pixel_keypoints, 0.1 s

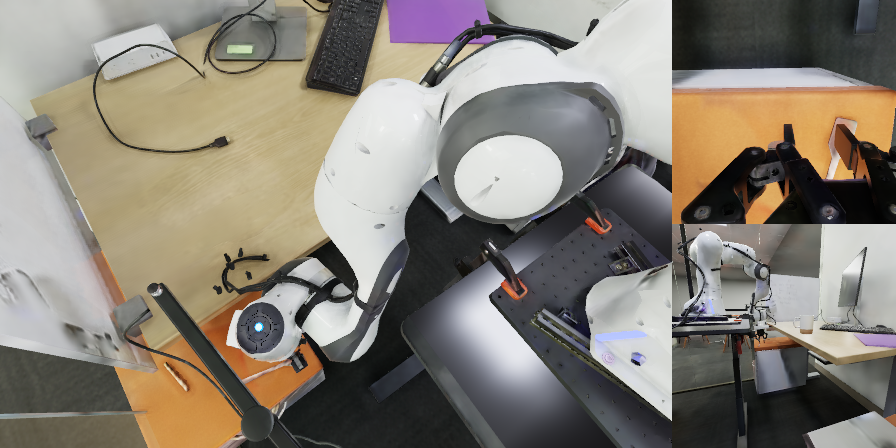R -104 266 822, 1 35 94, 56 77 -30, 41. Camera 676, 1 -45 -89

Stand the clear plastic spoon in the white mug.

R448677482451670482460703480
